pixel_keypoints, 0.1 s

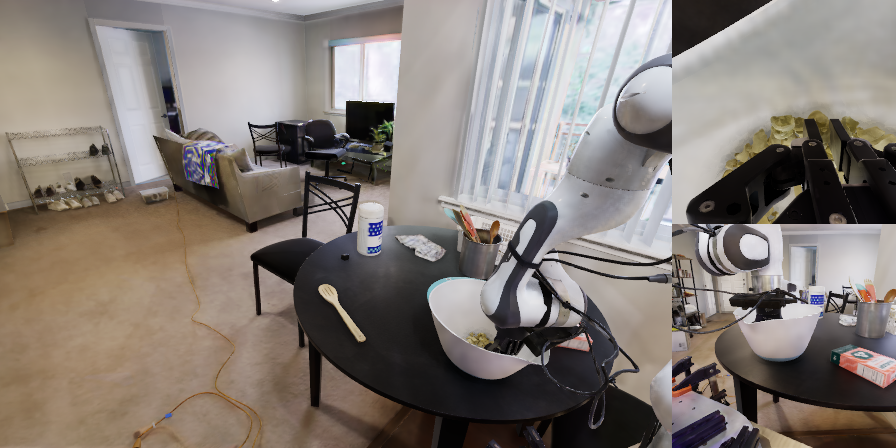R 417 359 823, 0 91 41, -90 18 -41, 13. Camera 706, 1 -91 -41

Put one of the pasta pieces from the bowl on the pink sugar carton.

R674656500668706502658715498
